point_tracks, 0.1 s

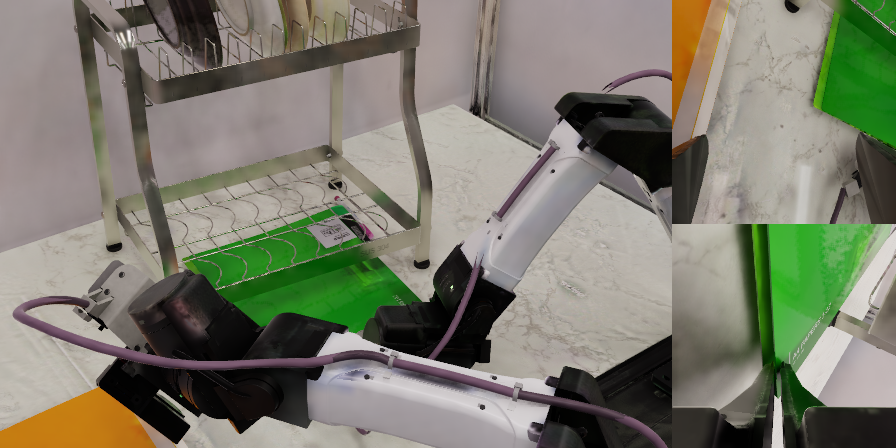R 104 136 1266, -32 3 95, -28 -96 -6, 4. L -148 144 985, -42 -6 91, 60 -77 22, 84. Camera 826, 0 -84 -54
0: (455.1, 334.8, 1.152)
1: (417.4, 336.2, 1.267)
2: (412.6, 319.1, 1.265)
10: (228.0, 391.0, 0.876)
11: (222.7, 325.0, 0.996)
12: (158.6, 406.5, 0.973)

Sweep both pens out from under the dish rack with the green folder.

0: (451.5, 317.4, 1.180)
1: (417.7, 319.7, 1.295)
2: (414.3, 305.3, 1.295)
10: (227.9, 391.0, 0.876)
11: (222.7, 325.1, 0.996)
12: (158.7, 406.6, 0.973)
